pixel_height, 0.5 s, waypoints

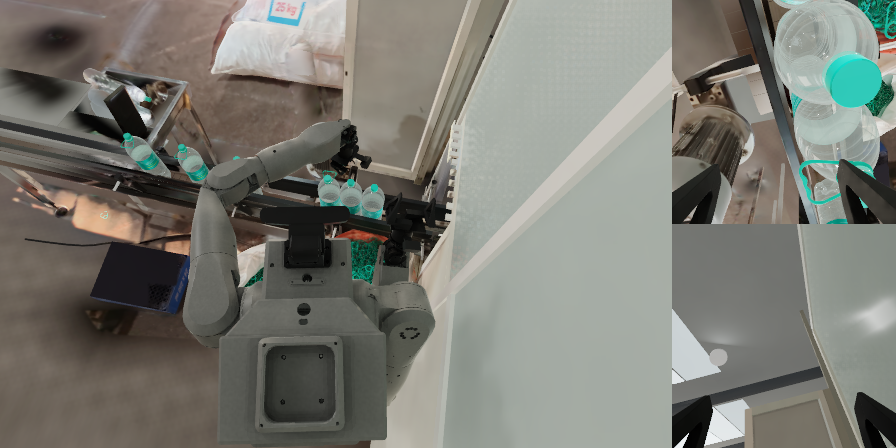R 222 783 485, 16 -94 30, 99 16 -4, 89. L 45 1117 849, 2 100 6, -47 6 -88, 73. Camera 1488, 1 89 47, 100 -1 0

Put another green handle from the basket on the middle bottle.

R416200703500500500500 L346173392500513501496
